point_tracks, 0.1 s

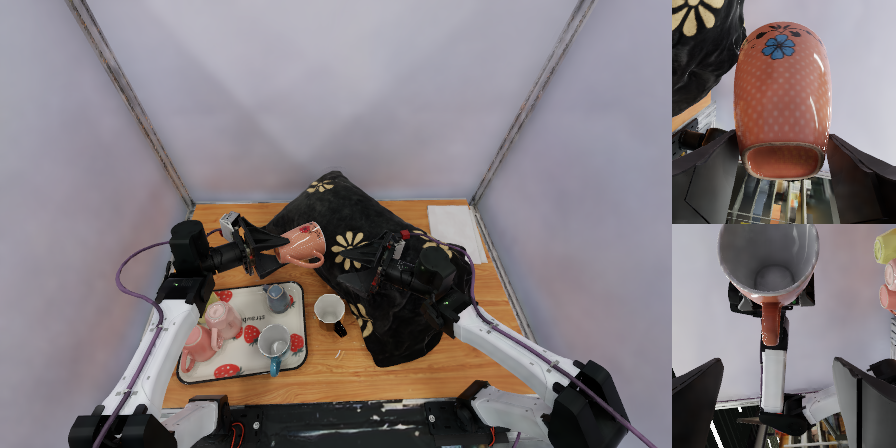R 20 92 659, -90 -33 27, -7 75 66, 80. L -120 59 669, 85 -29 43, 9 -73 -68, 64. Camera 891, 1 -62 -79
0: (396.6, 285.8, 0.627)
1: (347.2, 249.7, 0.626)
2: (343.0, 279.0, 0.692)
10: (229.6, 269.2, 0.618)
11: (282.3, 237.2, 0.641)
12: (283.6, 262.1, 0.698)

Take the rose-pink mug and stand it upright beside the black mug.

0: (391.2, 286.8, 0.621)
1: (341.4, 250.1, 0.622)
2: (338.0, 279.6, 0.688)
10: (229.6, 269.3, 0.618)
11: (282.7, 243.8, 0.655)
12: (283.3, 256.4, 0.684)
